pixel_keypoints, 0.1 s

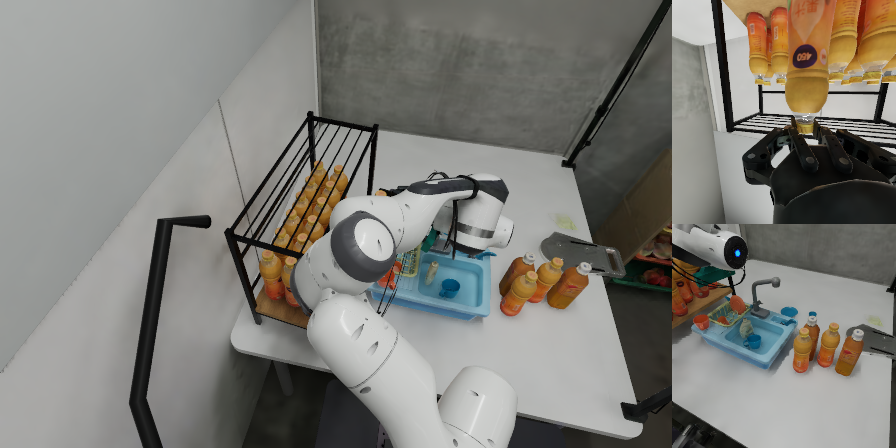R 124 -77 1060, -85 -30 44, -52 65 -56, 32. Camera 1152, 0 -65 -76

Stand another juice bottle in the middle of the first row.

R599482483559459478556465494
